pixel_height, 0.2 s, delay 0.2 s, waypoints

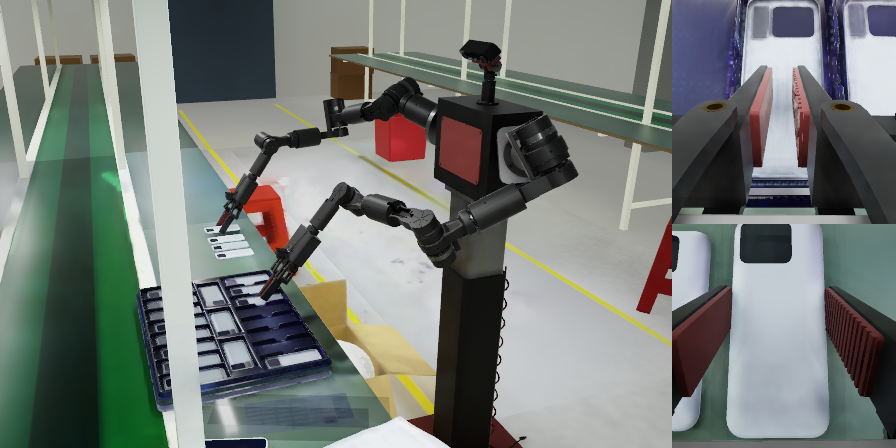R -431 850 2286, -53 82 -20, -34 1 94, 54. L -199 815 1657, -60 77 -22, -35 0 94, 12. Camera 871, 0 34 94, 100 0 0

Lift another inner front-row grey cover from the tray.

R221229017499501500494 L266295052500499500501
